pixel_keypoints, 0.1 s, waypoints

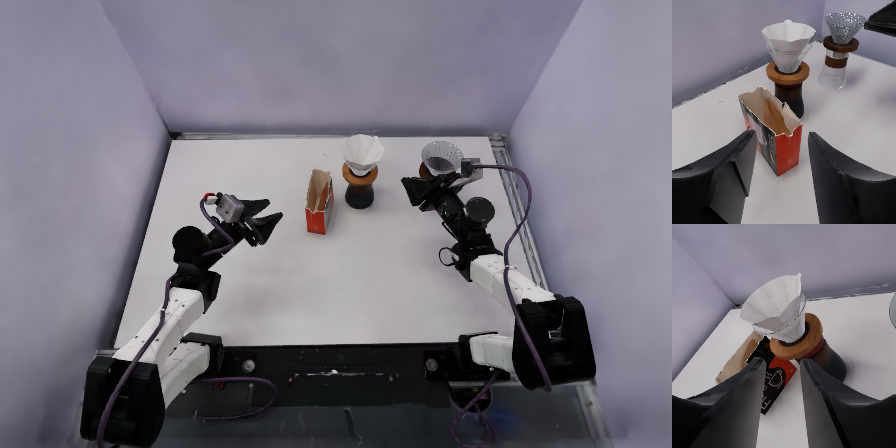R 182 -106 886, -47 -80 38, 74 -12 66, 27. L -147 -34 839, 71 -66 25, 70 61 -37, 41. Camera 953, 0 -51 -86

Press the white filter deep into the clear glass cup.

R605496496570437494582436500 L395531501443488502428467498
